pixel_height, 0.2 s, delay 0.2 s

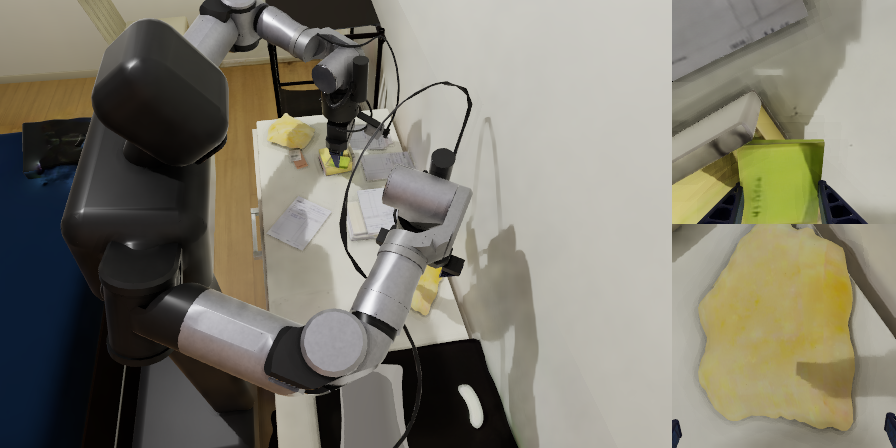R 165 769 478, 12 96 26, 90 1 -44, 103. L 8 832 845, 5 100 -3, -24 -2 -97, 40. Camera 879, 0 80 60, 100 0 0

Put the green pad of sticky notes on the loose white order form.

R417264110500500500501 L335154075500500500488
